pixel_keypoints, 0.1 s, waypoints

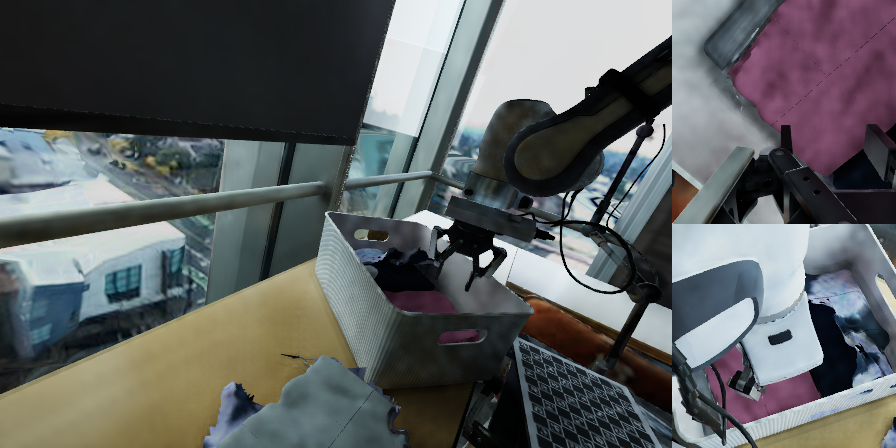R 235 113 656, -22 91 35, -90 -33 29, 56. Camera 408, 25 -90 -35

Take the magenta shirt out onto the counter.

R636503505634595505593571504
